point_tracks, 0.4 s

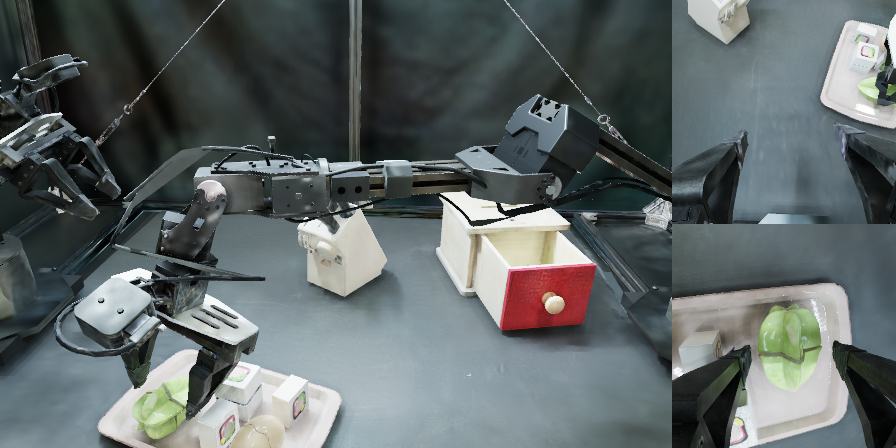R -172 172 553, -28 93 24, -87 -35 34, 59. L -285 -30 662, 76 59 27, 2 38 -92, 69. Camera 416, 0 -92 -40
0: (192.1, 286.7, 0.524)
1: (197.0, 412.2, 0.539)
2: (136.9, 376.2, 0.567)
10: (9.3, 135.8, 0.630)
11: (85.9, 212.2, 0.621)
12: (113.4, 187.0, 0.703)

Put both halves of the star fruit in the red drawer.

0: (192.8, 290.5, 0.526)
1: (197.4, 415.1, 0.541)
2: (139.3, 380.3, 0.568)
10: (9.4, 136.0, 0.630)
11: (85.9, 212.4, 0.621)
12: (113.4, 187.1, 0.703)
